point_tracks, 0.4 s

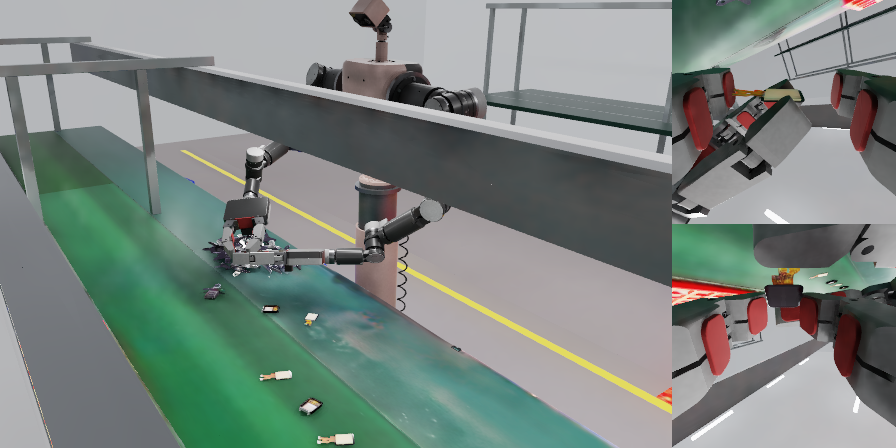R -293 88 1813, 1 61 -79, 99 -12 -8, 30. L -296 103 1825, -100 1 4, -4 -2 -100, 106. Base. Camera 855, 0 -94 -34
0: (244.6, 228.5, 1.908)
1: (232.5, 253.7, 1.815)
2: (248.3, 251.8, 1.811)
10: (278.8, 257.0, 1.820)
11: (235.8, 258.1, 1.762)
12: (244.2, 256.7, 1.888)
base: (0.000, 0.000, 0.000)

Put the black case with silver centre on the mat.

0: (244.6, 228.5, 1.908)
1: (232.5, 253.7, 1.815)
2: (248.2, 251.8, 1.811)
10: (282.0, 257.4, 1.819)
11: (239.0, 258.5, 1.761)
12: (247.3, 257.0, 1.887)
base: (0.000, 0.000, -0.001)
